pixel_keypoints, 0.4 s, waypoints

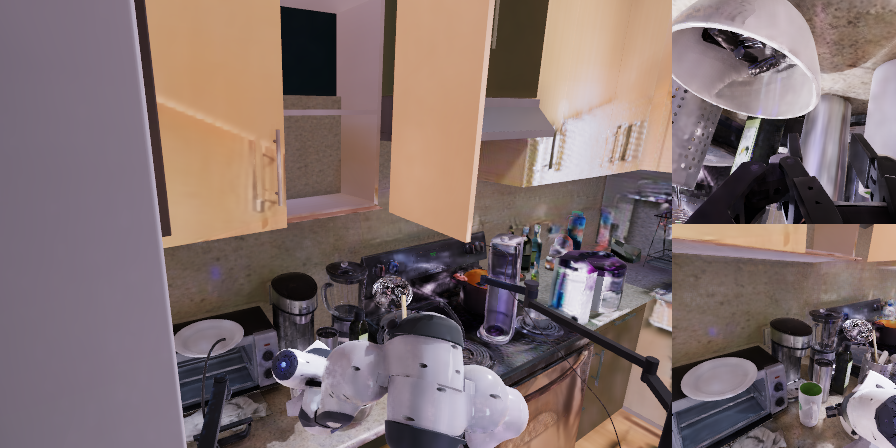R -37 476 1217, 25 44 86, -97 16 20, 41. Camera 926, 0 -96 -27

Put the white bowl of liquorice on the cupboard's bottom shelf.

R483743551505747546484749547
